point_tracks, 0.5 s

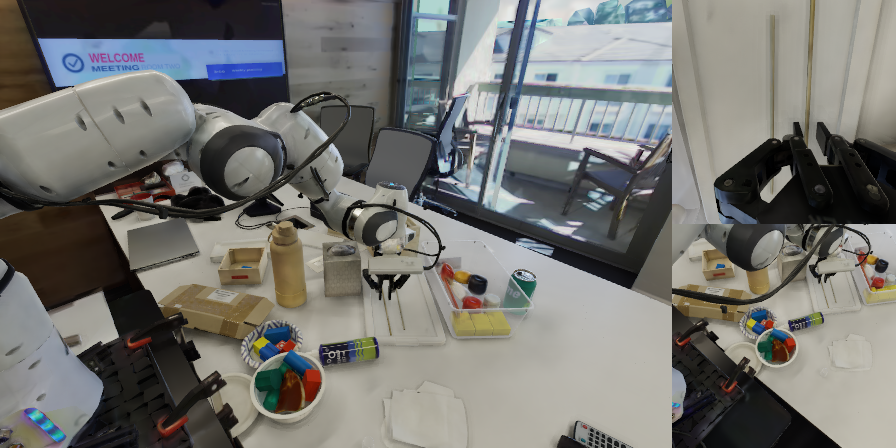R 143 209 956, 2 89 46, -100 1 3, 23. Camera 655, -2 -89 -46
0: (386.9, 261.0, 0.901)
1: (392.1, 295.1, 0.956)
2: (377.5, 295.2, 0.957)

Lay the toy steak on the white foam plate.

0: (387.4, 248.6, 0.882)
1: (395.3, 284.3, 0.937)
2: (374.9, 284.2, 0.938)
